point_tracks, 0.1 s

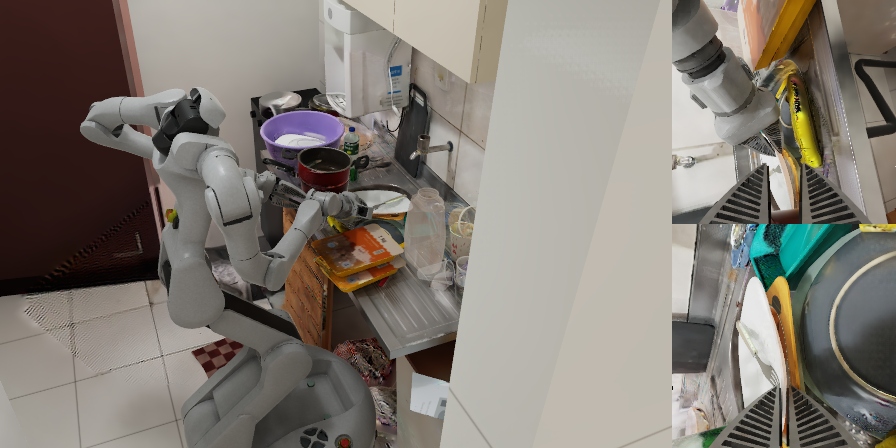R 101 -45 2195, 42 6 90, -23 97 4, 5. L -110 -76 2096, 89 30 33, -44 75 50, 28. Camera 1234, 0 -83 -56
0: (351.1, 208.3, 2.086)
1: (365.8, 207.6, 2.194)
2: (364.1, 214.7, 2.195)
10: (269.3, 189.5, 2.056)
11: (299.9, 206.6, 2.108)
12: (305.8, 195.6, 2.084)

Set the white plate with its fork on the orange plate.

0: (351.1, 208.8, 2.087)
1: (365.5, 208.9, 2.195)
2: (364.2, 214.5, 2.196)
10: (269.4, 189.6, 2.056)
11: (299.9, 206.8, 2.108)
12: (306.0, 195.5, 2.083)
